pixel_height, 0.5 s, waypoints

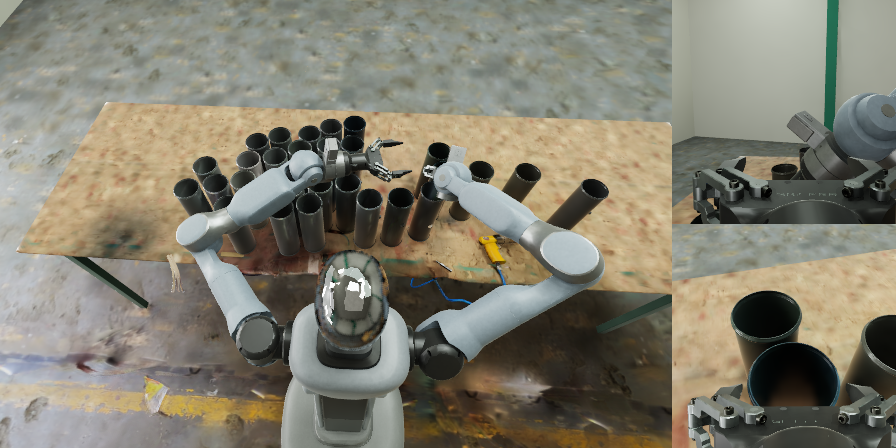R 373 966 805, 21 72 66, 95 0 -30, 103. L 202 767 704, 99 2 15, 15 6 -99, 103. Camera 1224, -1 85 53, 100 1 0

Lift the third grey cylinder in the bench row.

R443174243500500500450 L408157457501500500501
